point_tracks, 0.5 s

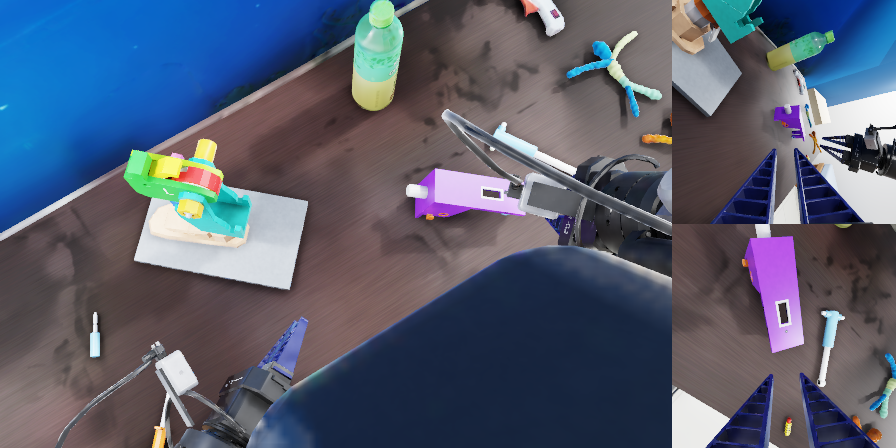R 274 -24 818, -26 -9 96, 24 -97 -2, 29. L -46 119 751, 41 -77 50, 43 -33 -84, 20. Camera 878, 0 -29 -96
0: (616.1, 211.0, 0.702)
1: (547.4, 223.3, 0.818)
2: (556.8, 186.1, 0.817)
10: (247.7, 420.9, 0.691)
11: (302.9, 323.1, 0.734)
12: (290.1, 329.6, 0.768)

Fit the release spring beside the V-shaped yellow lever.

0: (650.0, 200.7, 0.712)
1: (586.7, 228.2, 0.827)
2: (599.4, 193.5, 0.833)
10: (247.7, 421.0, 0.691)
11: (303.0, 323.2, 0.734)
12: (290.1, 329.8, 0.768)
